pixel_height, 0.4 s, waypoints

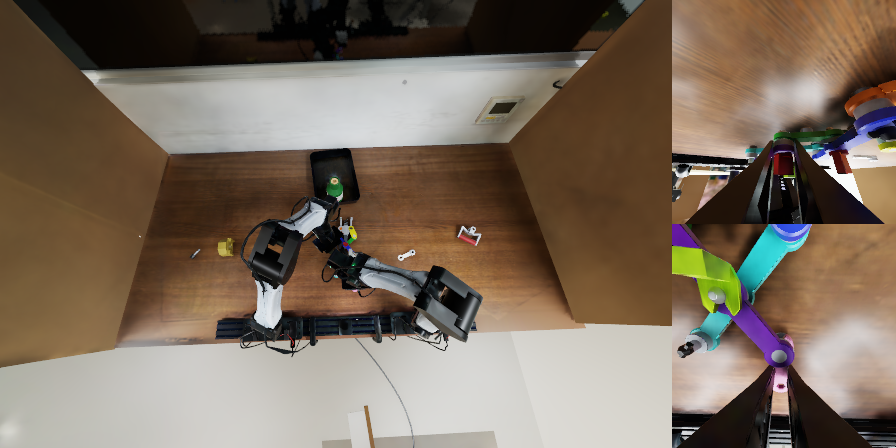R 58 888 118, 2 100 -1, 100 -2 4, 13. L -10 882 230, 31 87 -39, 78 0 63, 21. Camera 910, -1 93 37, 100 1 0

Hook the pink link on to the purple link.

R351282019496543499487 L336252028500500500479
